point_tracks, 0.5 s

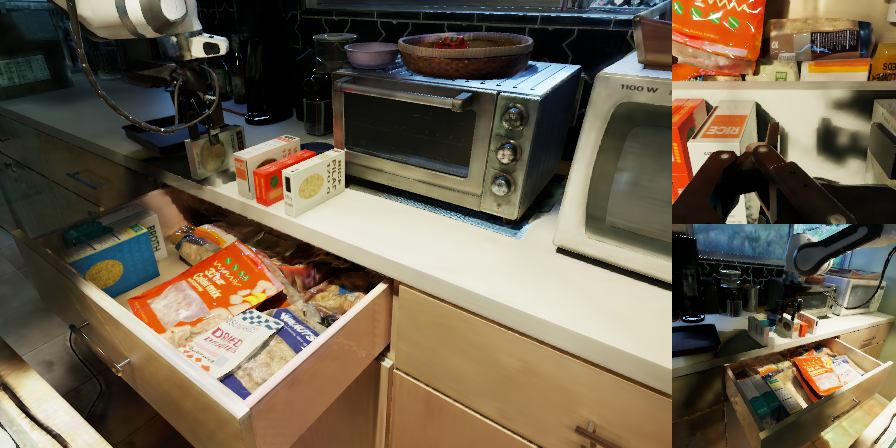R -283 -183 956, 8 85 52, -77 -28 57, 68. Camera 673, -3 -87 -49
0: (191.1, 83.0, 0.894)
1: (217.5, 143.0, 0.932)
2: (192.9, 136.0, 0.981)

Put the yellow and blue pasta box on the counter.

0: (152.5, 98.3, 0.881)
1: (180.6, 158.5, 0.920)
2: (157.9, 150.1, 0.970)
